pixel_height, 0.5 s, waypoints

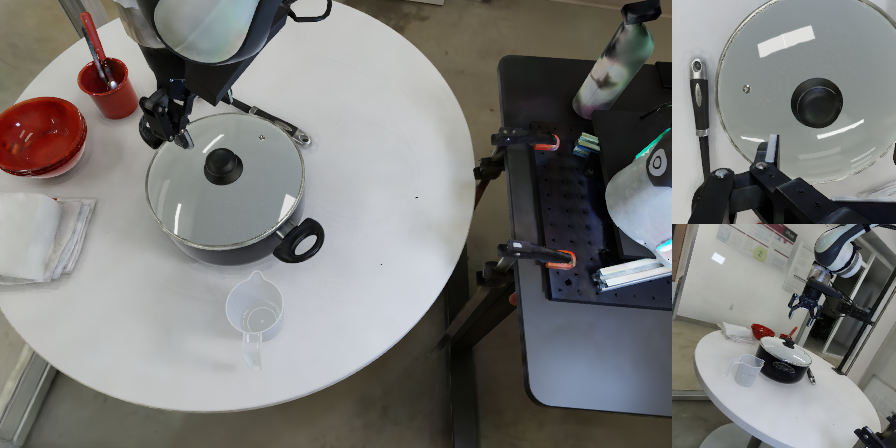R -170 530 419, 1 100 0, -50 0 -87, 82. Camera 775, 0 89 45, 100 0 0

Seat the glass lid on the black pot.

R207121248500499500500
